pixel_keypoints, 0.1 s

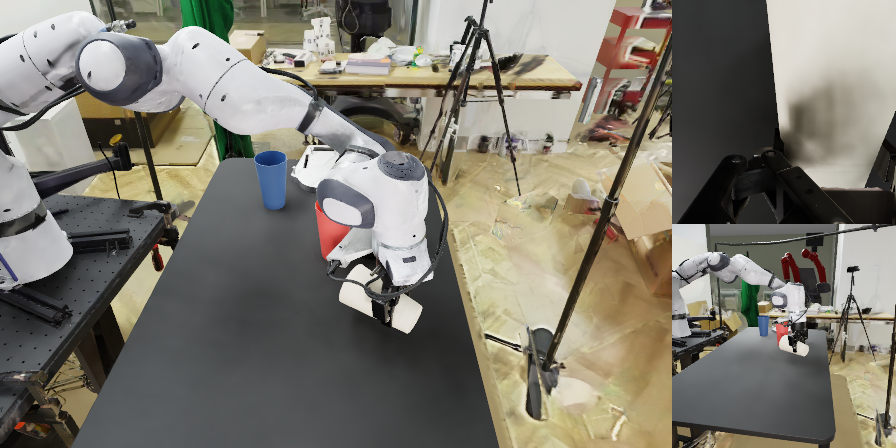R 118 169 876, 6 76 65, 57 -56 60, 66. Camera 717, 1 -80 -60

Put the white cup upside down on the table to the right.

R544586393547648442554615411
